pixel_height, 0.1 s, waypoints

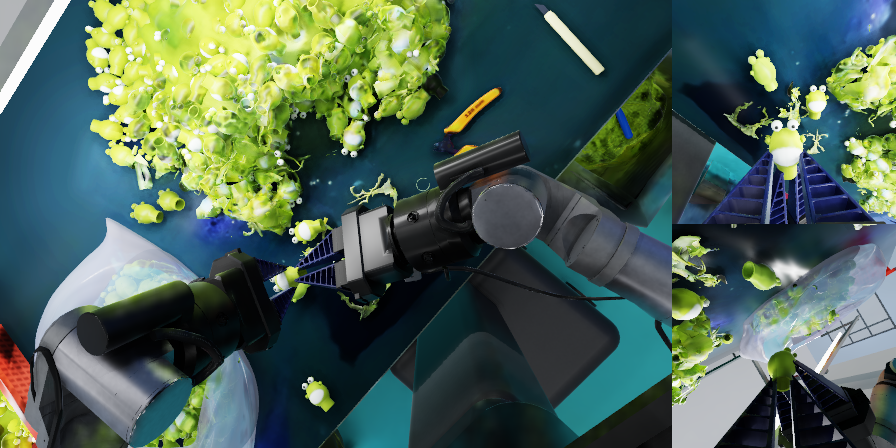R -166 629 -118, -86 35 -37, 17 -48 -86, 15. L -190 632 -128, 22 97 9, -38 0 93, 26. Camera 763, -19 98 -8, 98 19 0

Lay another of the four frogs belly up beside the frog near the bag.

R304273136501500501525 L286280131500500499491
